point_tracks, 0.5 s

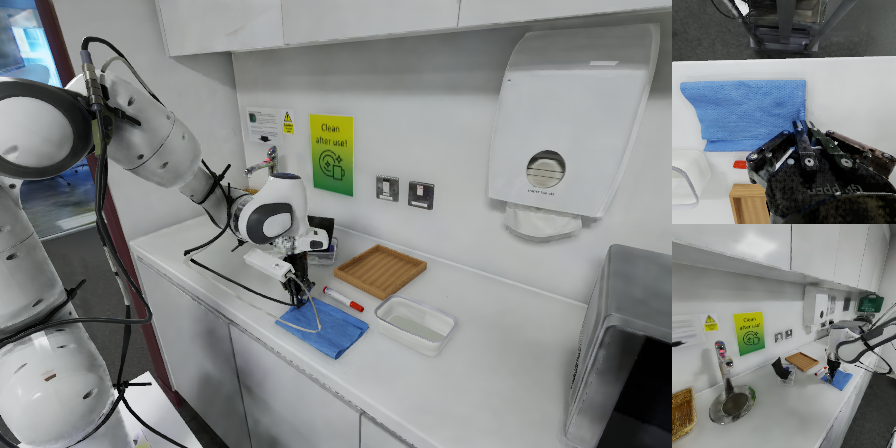R -102 205 878, 3 91 41, -76 -25 60, 9. Camera 569, -2 -91 -41
0: (293.1, 262.9, 0.829)
1: (300.6, 305.1, 0.869)
2: (293.0, 300.8, 0.887)

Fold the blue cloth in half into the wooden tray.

0: (292.0, 221.4, 0.768)
1: (298.9, 268.3, 0.811)
2: (293.0, 265.7, 0.823)
